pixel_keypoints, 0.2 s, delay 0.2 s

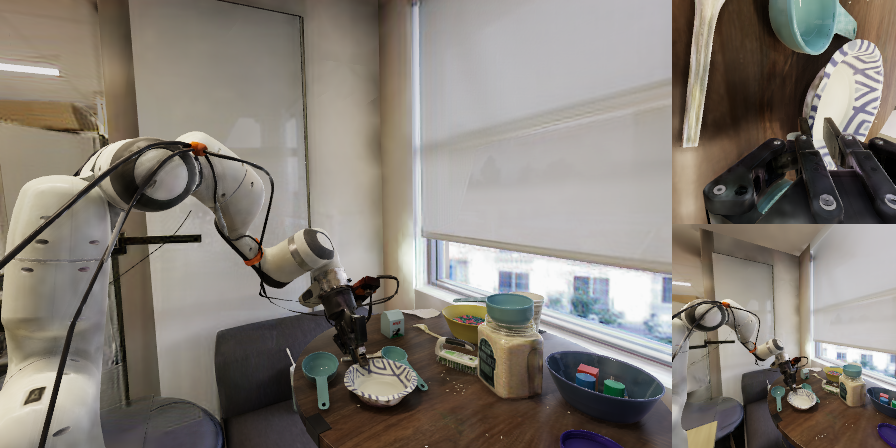R 55 309 733, 33 80 -50, 38 -60 -70, 19. Camera 407, -2 -100 -8

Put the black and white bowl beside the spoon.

R507635498522713497528707503
